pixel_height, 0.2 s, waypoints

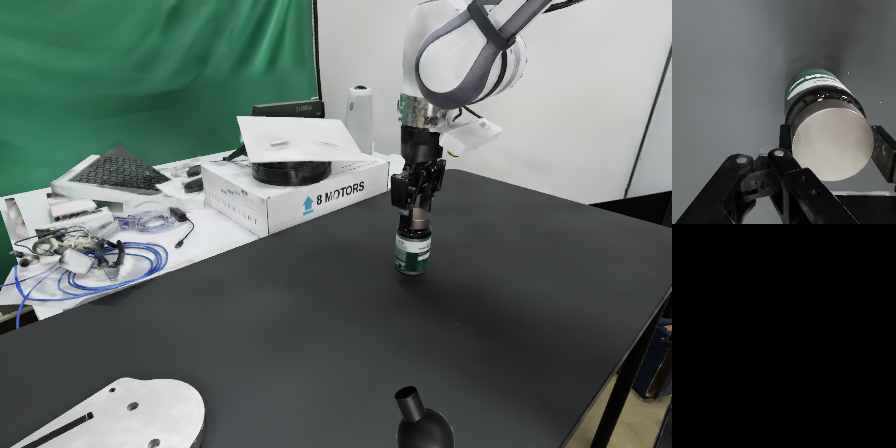R 144 327 701, 0 100 0, -66 0 -75, 54. Camera 463, 0 44 90, 100 0 0

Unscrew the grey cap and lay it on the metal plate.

R397212139500500500460
